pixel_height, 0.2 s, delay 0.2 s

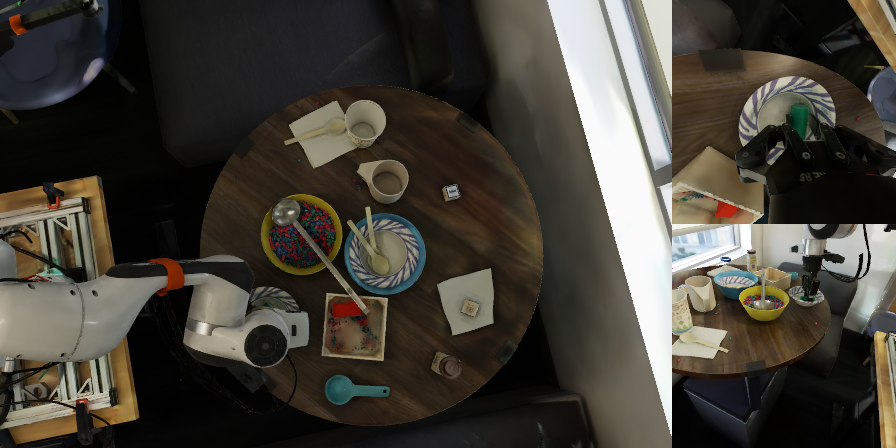R -170 1327 -17, -15 98 12, -70 -19 69, 37. Camera 1347, 0 99 14, 100 0 0

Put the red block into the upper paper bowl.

R264318058502505499501
